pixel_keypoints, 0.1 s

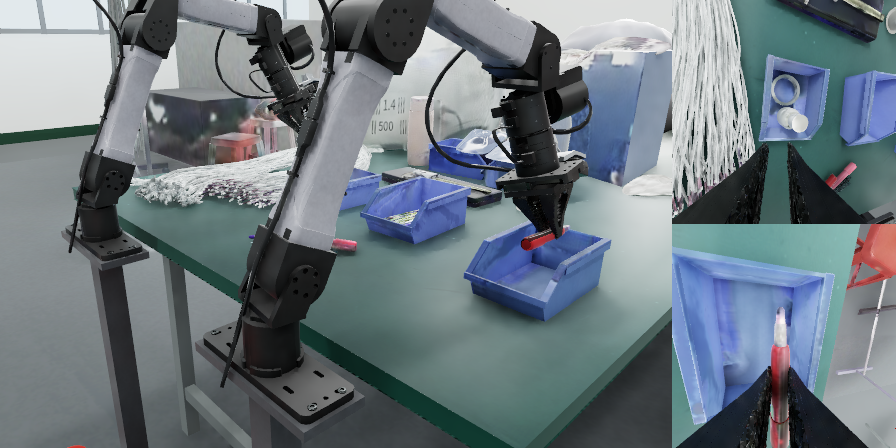R 305 9 756, 29 93 22, 68 -4 -73, 15. L -65 -206 1188, 43 85 32, 68 -7 -73, 21. Camera 357, 0 -94 -33

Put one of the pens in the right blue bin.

R700434518710551515730551518 L447288500478359498465365502
